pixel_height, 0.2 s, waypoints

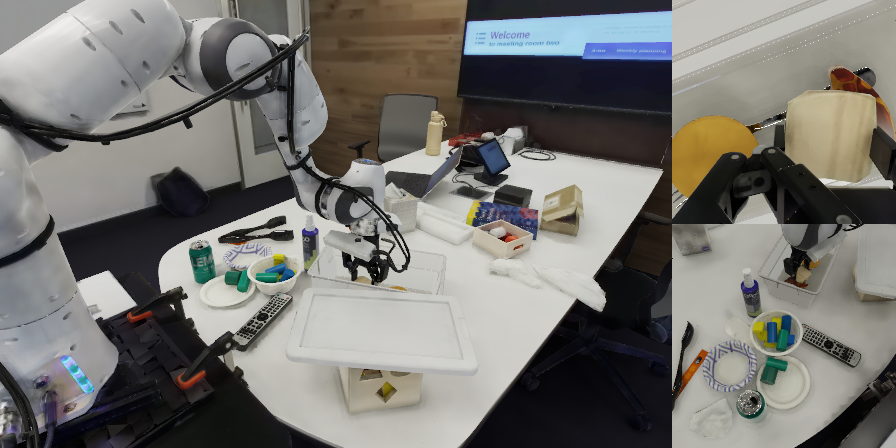R 70 592 823, -1 100 -2, -77 1 63, 63. Camera 635, 0 44 90, 100 1 0

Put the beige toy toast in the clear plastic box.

R366288036503501500459
